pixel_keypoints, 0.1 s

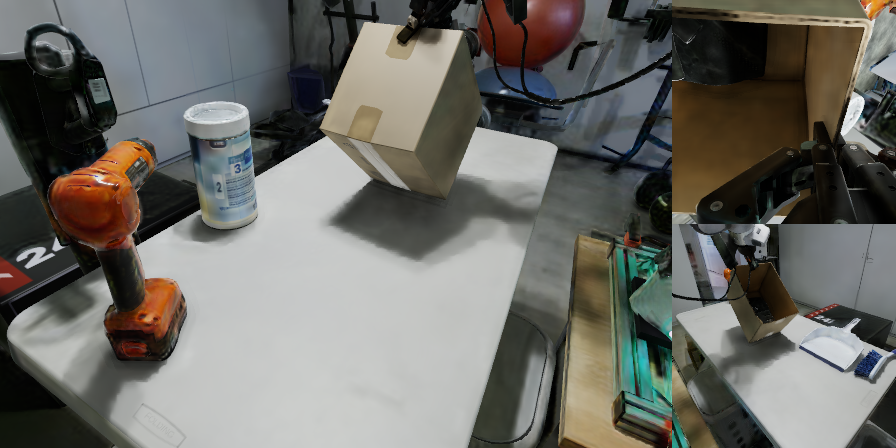R 119 -317 666, -68 71 19, -44 -19 -88, 5. Camera 434, 3 -83 -56

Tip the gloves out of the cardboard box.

R643149602596204526596188535
